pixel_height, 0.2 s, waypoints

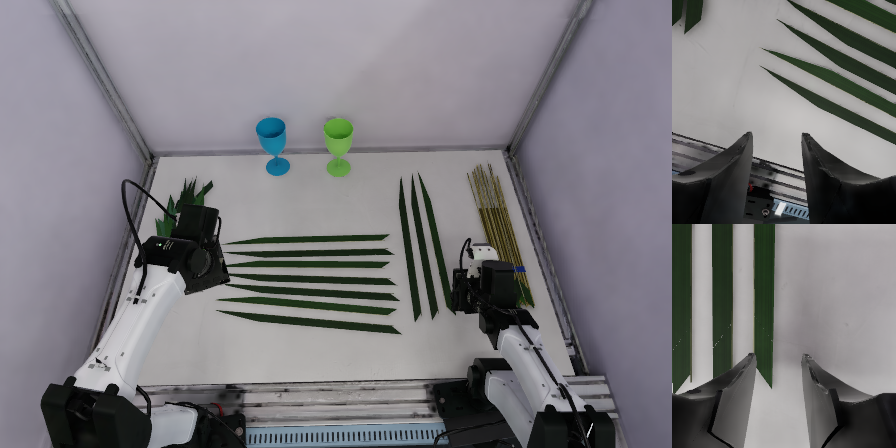R 300 931 404, -7 70 71, 100 3 7, 35. L -272 795 373, -17 90 40, 94 2 35, 36. Camera 985, -1 84 55, 100 1 0

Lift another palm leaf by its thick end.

R452296037503502499501 L214284216498487507500
